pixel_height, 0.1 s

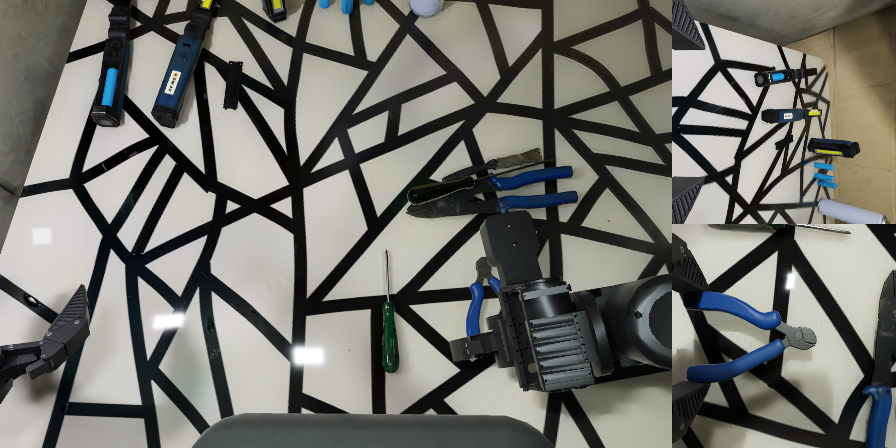R 203 794 49, 3 100 1, 98 -3 18, 81. L -336 674 124, 21 56 80, 96 1 -26, 108. Camera 846, -1 97 25, 100 1 0

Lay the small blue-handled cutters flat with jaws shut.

R496362038499519503459
